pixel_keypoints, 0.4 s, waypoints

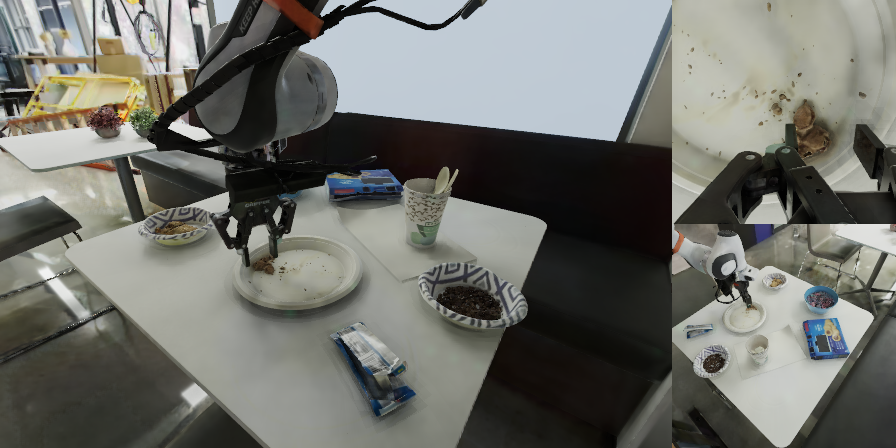R -133 55 575, -1 89 45, -84 24 -49, 47. Camera 345, 0 -89 -45

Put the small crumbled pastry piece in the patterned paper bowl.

R426449497451538496412555494
